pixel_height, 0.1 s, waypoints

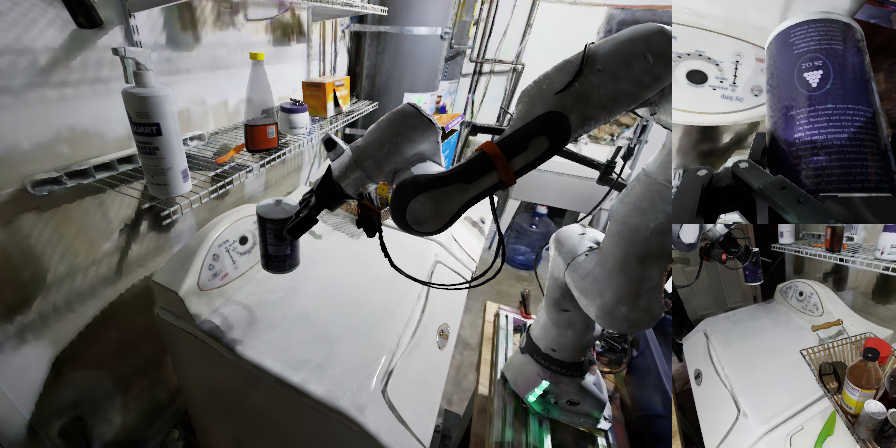R -88 358 564, -70 71 9, -13 -1 -99, 82. Camera 619, 3 52 85, 100 -5 0

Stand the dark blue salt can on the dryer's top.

R292253220500495502460
